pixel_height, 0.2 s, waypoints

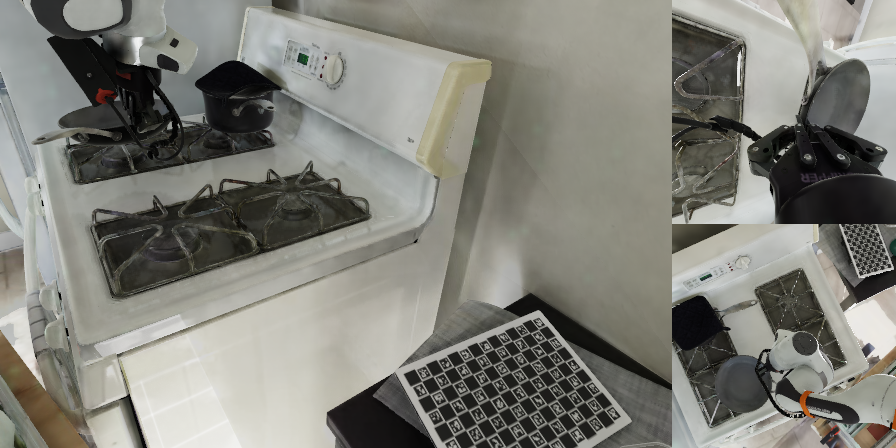R -348 293 763, -27 91 32, -63 -42 65, 7. Camera 410, 2 53 85, 100 -4 0

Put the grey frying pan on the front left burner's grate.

R132120119501523503493
